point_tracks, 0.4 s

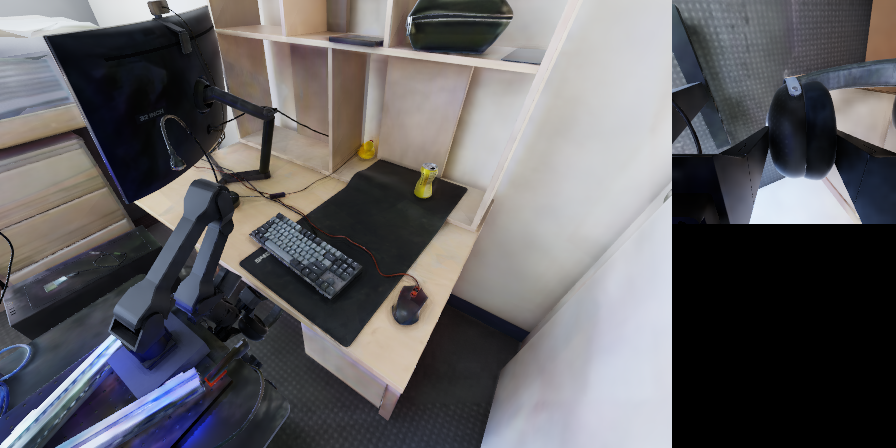R -278 304 833, 24 53 81, 64 -72 28, 45. Camera 618, 0 -76 -65
0: (221.6, 313.3, 0.736)
1: (236.6, 332.9, 0.824)
2: (252.4, 315.2, 0.842)

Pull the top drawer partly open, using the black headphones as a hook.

0: (224.0, 314.4, 0.734)
1: (244.4, 328.0, 0.828)
2: (250.0, 322.5, 0.833)
